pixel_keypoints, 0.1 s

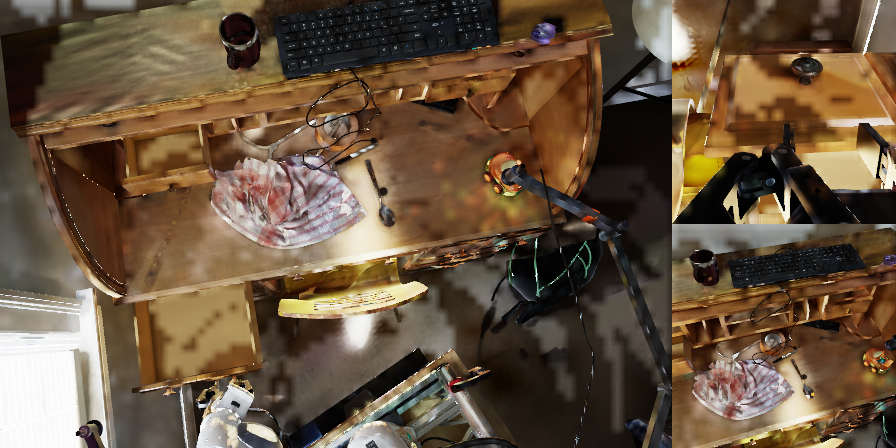R -283 416 1350, -13 -17 98, -98 19 -10, 50. Camera 1385, 0 -22 -98

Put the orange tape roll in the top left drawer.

R387754451404719456379728457
